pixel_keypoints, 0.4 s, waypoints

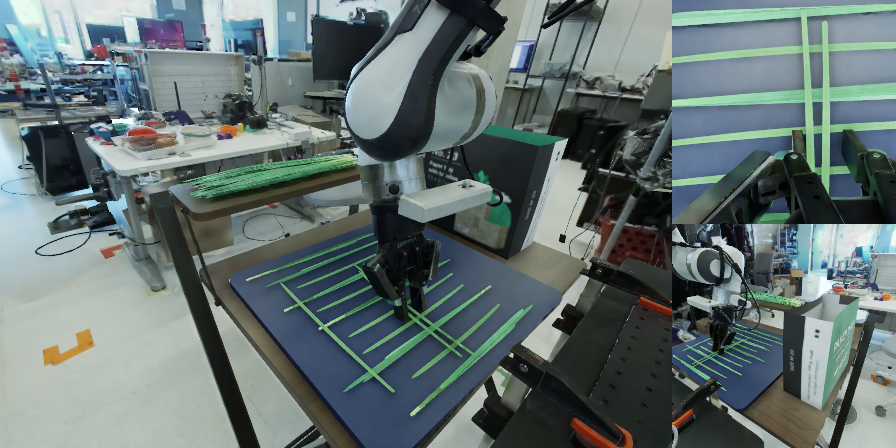R 110 124 496, 17 97 16, -80 23 -55, 34. Camera 361, 4 -89 -46

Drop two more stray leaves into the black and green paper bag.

R563508505586615501563634508
